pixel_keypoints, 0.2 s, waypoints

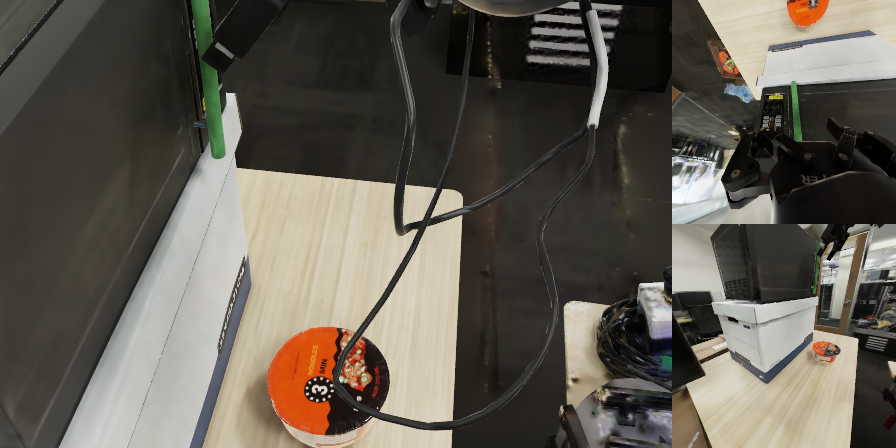R -84 -158 647, -56 43 71, -30 70 -65, 88. Camera 849, 0 -68 -73

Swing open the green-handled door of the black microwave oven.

R445098504399156505346258506
